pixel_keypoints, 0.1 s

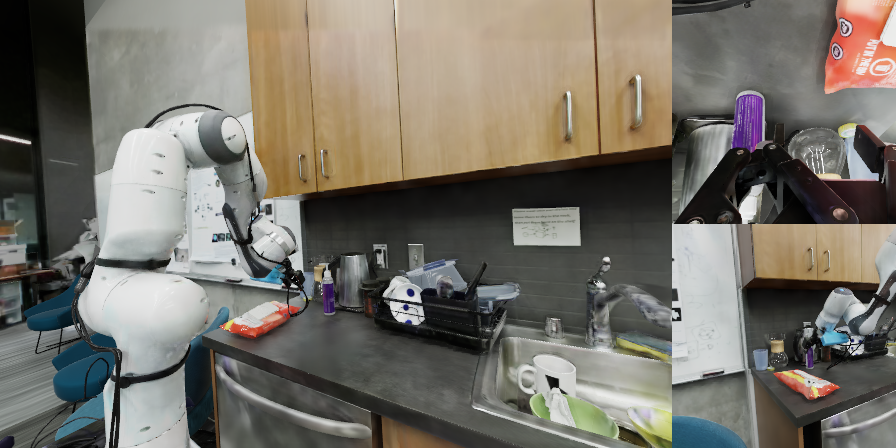R -162 250 1058, 31 77 55, -86 -2 52, 63. Camera 524, -6 -100 -2

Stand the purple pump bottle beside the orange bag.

R451560493475589494456586503
